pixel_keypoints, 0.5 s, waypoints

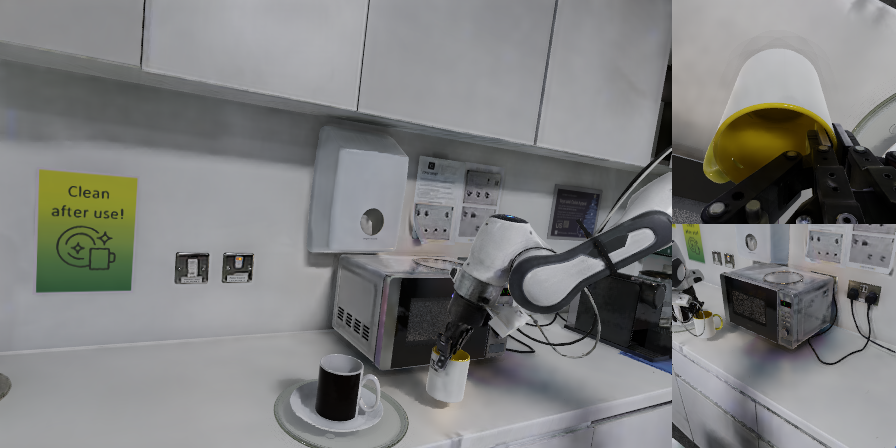R 228 298 897, -31 91 27, -65 0 -76, 8. Camera 474, 11 -99 -10

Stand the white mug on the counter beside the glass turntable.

R615647496596717491592721497
